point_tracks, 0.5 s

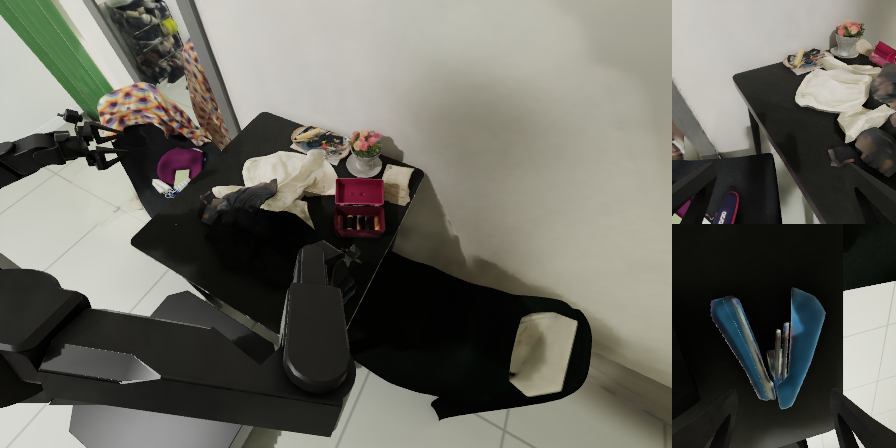R -7 188 776, 8 66 75, 75 46 -48, 66. L -620 -234 845, 80 -24 55, 52 73 -45, 92. Camera 805, 0 -52 -85
0: (329.0, 270.0, 0.686)
1: (321.7, 285.4, 0.796)
2: (345.7, 303.8, 0.755)
10: (68.5, 147.4, 0.780)
11: (126.2, 155.5, 0.820)
12: (118.9, 132.3, 0.870)

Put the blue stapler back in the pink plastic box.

0: (328.6, 272.4, 0.707)
1: (321.2, 287.9, 0.816)
2: (344.6, 305.7, 0.774)
10: (68.5, 147.4, 0.780)
11: (126.2, 155.6, 0.819)
12: (118.9, 132.2, 0.871)
